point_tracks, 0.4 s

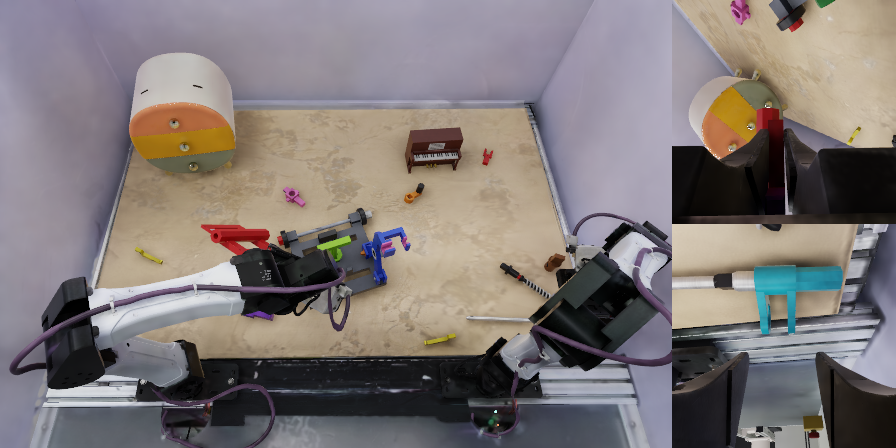R 498 204 908, 3 58 82, 100 4 -7, 55. L -120 57 868, -1 -22 98, -40 89 19, 12. Camera 966, 0 -49 -87
0: (608.1, 298.3, 0.810)
1: (561.5, 323.2, 0.911)
2: (599.7, 325.1, 0.906)
10: (266.0, 273.6, 0.750)
11: (271.4, 260.7, 0.871)
12: (277.6, 246.2, 0.864)

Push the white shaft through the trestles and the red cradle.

0: (606.9, 299.0, 0.816)
1: (560.5, 326.0, 0.913)
2: (598.4, 327.9, 0.909)
10: (265.9, 273.5, 0.750)
11: (272.6, 257.9, 0.869)
12: (276.5, 248.8, 0.865)
